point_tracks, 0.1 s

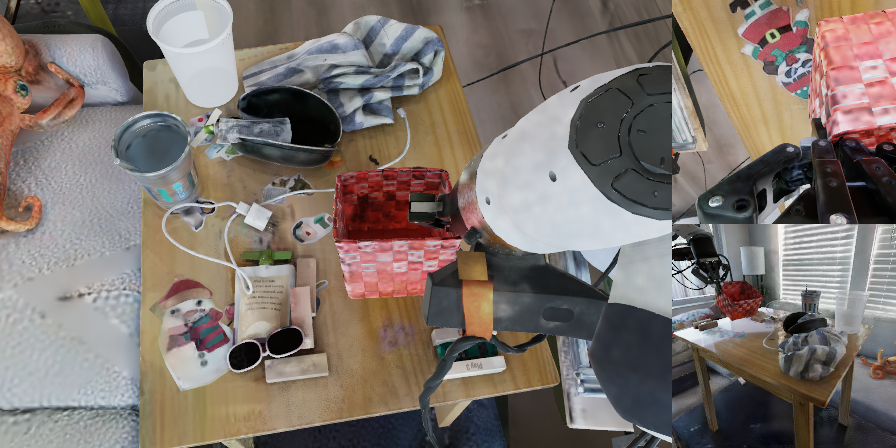R 128 -2 569, -4 10 99, -100 -10 -3, 4. Camera 660, -1 -45 -89
0: (492.4, 207.3, 0.450)
1: (466.3, 223.2, 0.569)
2: (444.6, 221.1, 0.569)

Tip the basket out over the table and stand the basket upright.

0: (493.4, 234.7, 0.481)
1: (462.9, 218.3, 0.600)
2: (445.6, 216.7, 0.599)
